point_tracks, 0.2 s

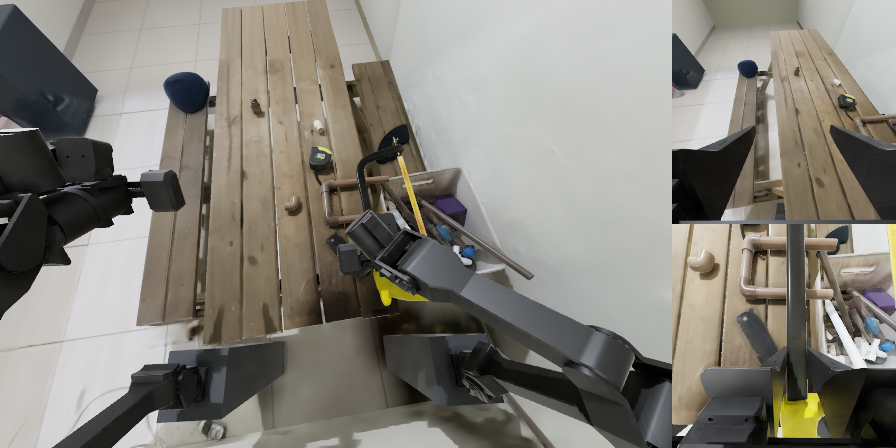R 93 59 599, -6 -6 100, 99 -13 6, 18. L -337 -79 455, -2 -45 89, 100 -3 0, 86. Camera 935, -1 -40 -92
0: (389.6, 259.4, 0.479)
1: (367.6, 250.3, 0.598)
2: (383.5, 248.1, 0.600)
10: (90.5, 205.8, 0.348)
11: (176.7, 178.7, 0.455)
12: (117.3, 180.7, 0.455)

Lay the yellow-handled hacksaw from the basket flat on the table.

0: (360.2, 265.2, 0.475)
1: (344.4, 255.8, 0.592)
2: (352.6, 253.4, 0.594)
10: (90.4, 205.8, 0.348)
11: (176.5, 178.7, 0.455)
12: (117.0, 180.7, 0.455)
